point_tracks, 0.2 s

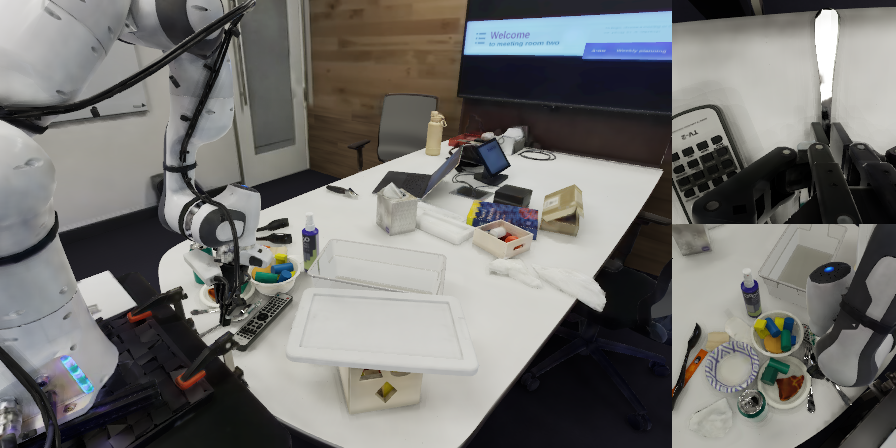R -279 241 920, -21 94 25, -65 -33 69, 10. Camera 635, -1 -90 -44
0: (231.7, 276.7, 0.890)
1: (227.8, 323.2, 0.909)
2: (222.5, 317.0, 0.930)

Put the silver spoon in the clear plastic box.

0: (231.1, 275.7, 0.887)
1: (226.3, 321.2, 0.911)
2: (222.8, 317.1, 0.924)
